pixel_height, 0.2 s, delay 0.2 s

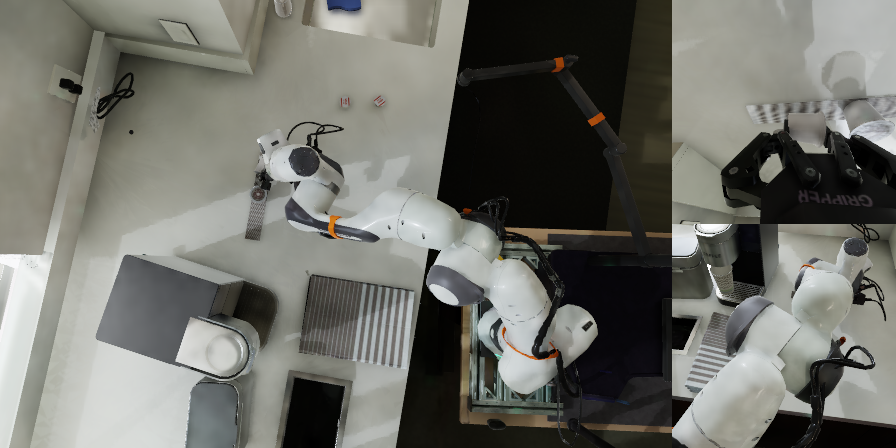R -210 1390 275, -40 90 14, -30 2 -95, 46. Camera 1429, 0 100 8, 100 0 0

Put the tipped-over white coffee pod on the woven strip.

R263169037497499499460
